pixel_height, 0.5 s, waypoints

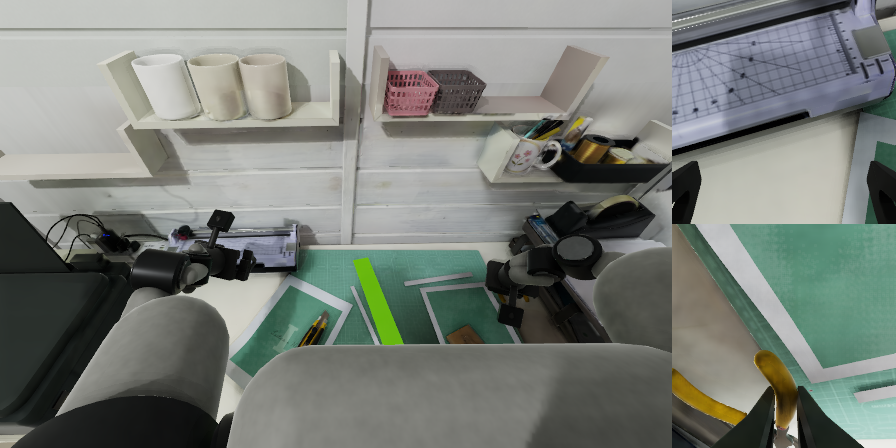R 430 591 342, 24 95 21, -91 15 40, 11. L -244 514 383, 17 75 64, 97 -1 -24, 90. Base. Camera 656, 0 71 70, 100 0 0

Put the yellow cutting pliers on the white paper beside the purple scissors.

R539273187497558498489 L236258142500500500499 B500500500
